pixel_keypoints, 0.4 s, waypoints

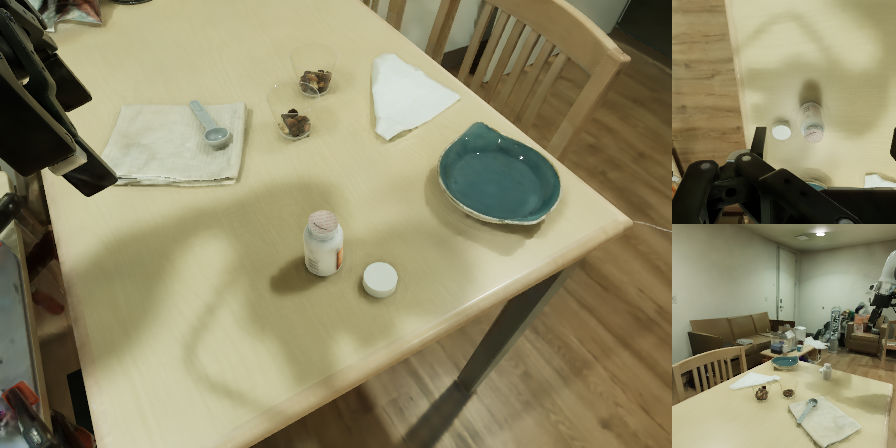R -165 -54 296, 20 53 82, -47 -69 56, 88. Camera 506, 1 -62 -78

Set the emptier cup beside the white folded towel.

R152118701307396625260314612
